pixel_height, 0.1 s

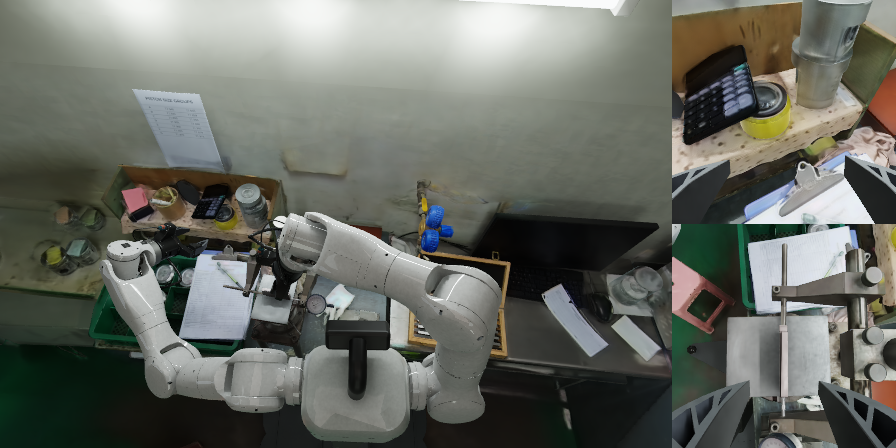R -141 882 393, -34 94 6, 18 0 98, 48. L -461 1055 631, 43 60 68, 85 -2 -52, 90. Camera 1348, 0 84 54, 100 0 0

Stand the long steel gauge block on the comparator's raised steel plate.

done
